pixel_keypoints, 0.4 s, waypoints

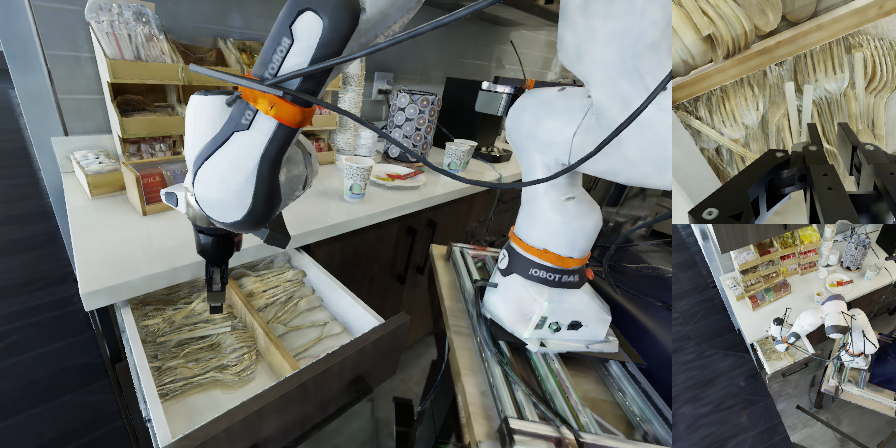R -206 136 560, -17 88 44, 28 47 -83, 19. Camera 361, 9 -89 -46

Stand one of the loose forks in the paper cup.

R387567559388635555386659558
